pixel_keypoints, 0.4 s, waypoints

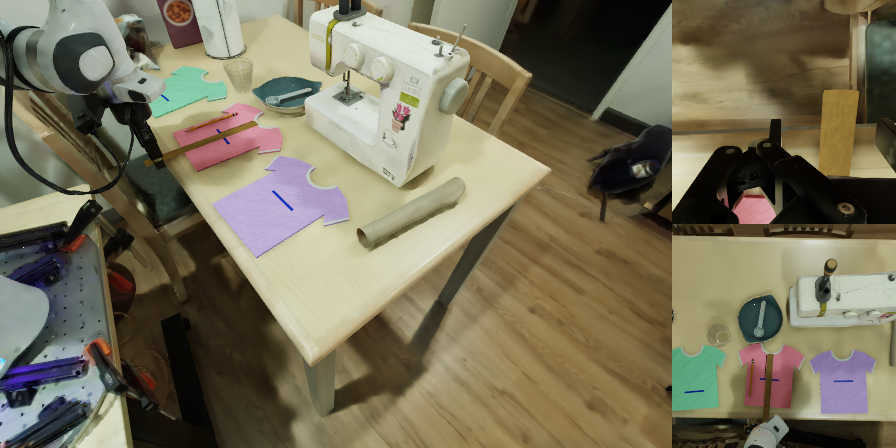R -448 -164 808, -2 64 77, -59 -63 51, 70. Camera 552, 1 -62 -78

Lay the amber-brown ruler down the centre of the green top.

R300337512328414514318388508
